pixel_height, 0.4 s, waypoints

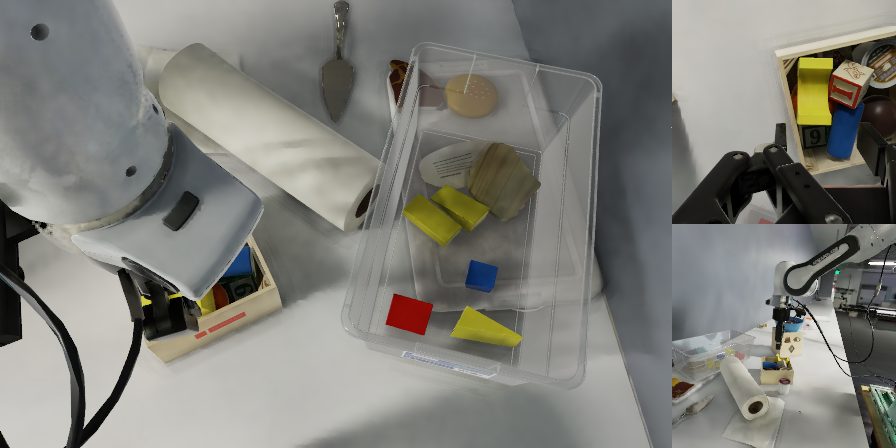R -131 444 176, -2 100 6, -26 -6 96, 56. Camera 570, 0 89 46, 100 0 0

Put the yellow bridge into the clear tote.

R184281125500500500499
